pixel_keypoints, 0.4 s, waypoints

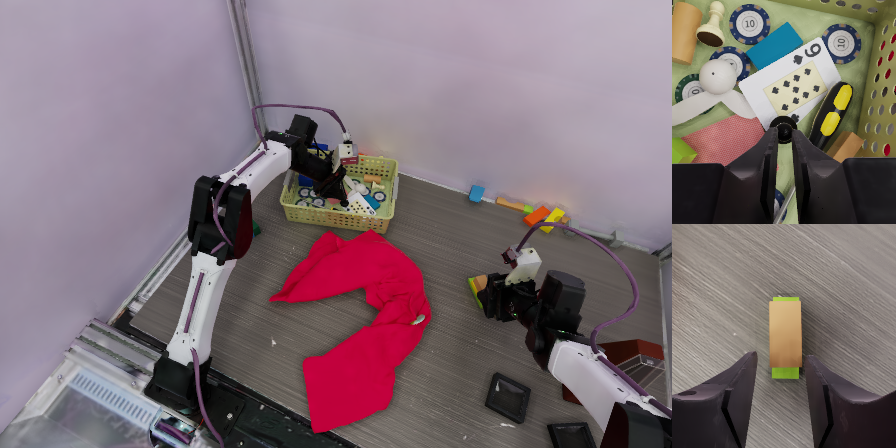R 341 152 805, -18 -34 92, 98 -16 13, 38. L 18 -82 963, 81 32 50, 5 80 -60, 13. Camera 803, 0 -58 -82

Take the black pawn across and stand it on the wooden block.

R705624406645580411679567419 L464391393509419402507408398
